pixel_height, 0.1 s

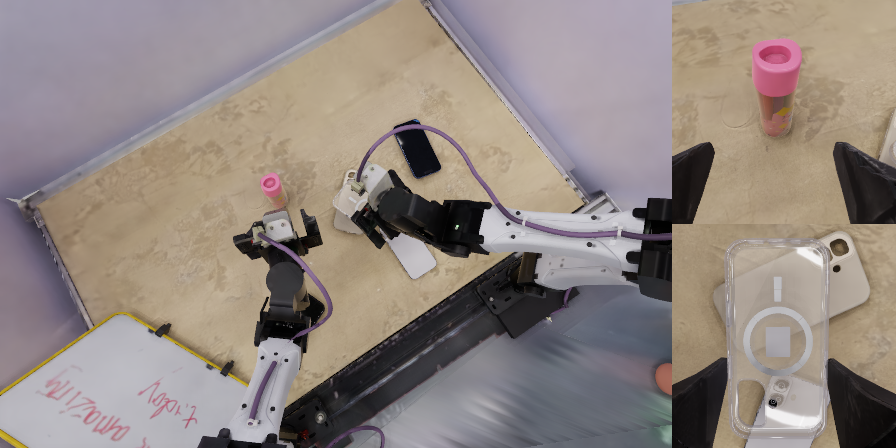R 83 760 177, -53 73 42, 62 0 79, 75. L -116 719 155, -24 26 93, 97 -3 26, 90. Camera 837, 0 98 20, 100 0 0

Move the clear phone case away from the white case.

R362193088500494505488 L279221110498500502500
